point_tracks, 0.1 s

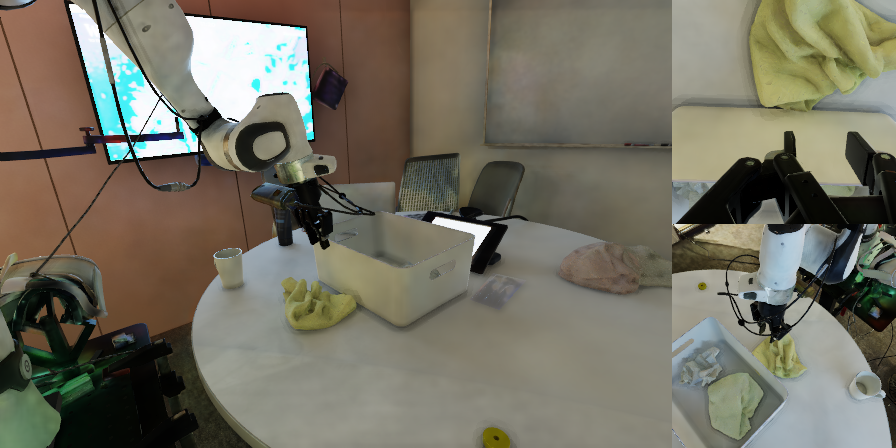R -41 44 807, 24 87 43, -63 -20 75, 44. Camera 473, -6 -95 -30
0: (305.6, 197.4, 0.756)
1: (327.2, 245.2, 0.784)
2: (311.7, 238.9, 0.831)

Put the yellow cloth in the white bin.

0: (314.2, 228.3, 0.774)
1: (335.1, 274.1, 0.801)
2: (319.7, 266.3, 0.849)
